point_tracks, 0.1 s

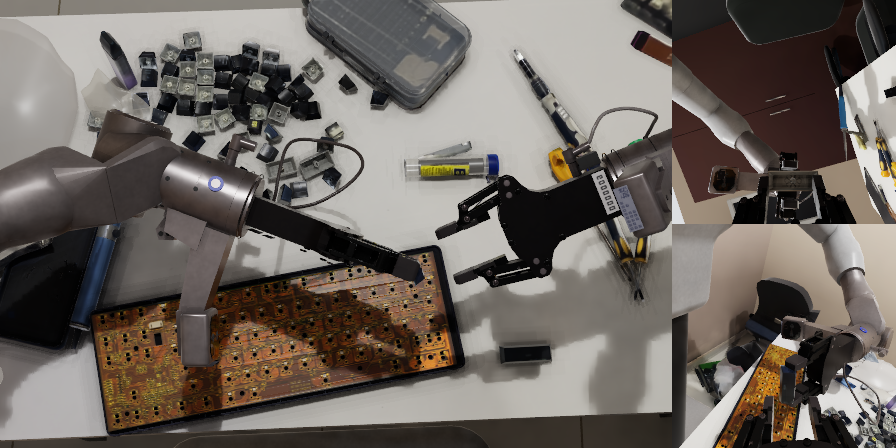R 105 24 921, -92 38 12, -39 -92 -3, 33. L 57 36 925, 93 35 -7, 8 -1 100, 41. Camera 1084, 0 -26 -97
0: (593.0, 197.6, 0.906)
1: (471.7, 280.4, 0.922)
2: (447.8, 223.1, 0.920)
10: (272.2, 217.4, 0.934)
11: (403.3, 264.6, 0.955)
12: (402.1, 267.8, 0.895)

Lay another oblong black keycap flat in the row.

0: (592.9, 197.9, 0.907)
1: (471.5, 280.3, 0.922)
2: (447.9, 223.6, 0.921)
10: (271.8, 215.6, 0.934)
11: (402.9, 263.2, 0.953)
12: (401.7, 266.1, 0.897)
